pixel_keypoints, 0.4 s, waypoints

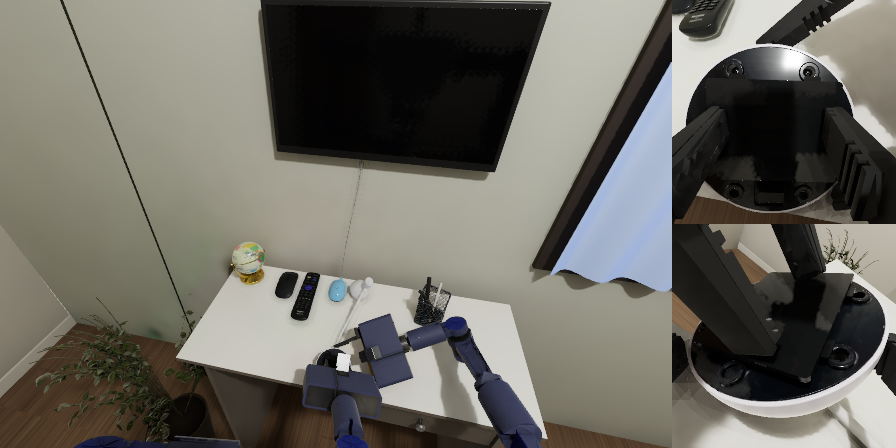R 20 341 781, -93 35 10, -29 -87 41, 80. L 1 337 754, -8 0 100, 97 21 8, 42. Base. Camera 783, 1 -80 -60

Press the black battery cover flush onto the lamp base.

R554683502513735503502681497 L505753476511716480489710480 B500500499
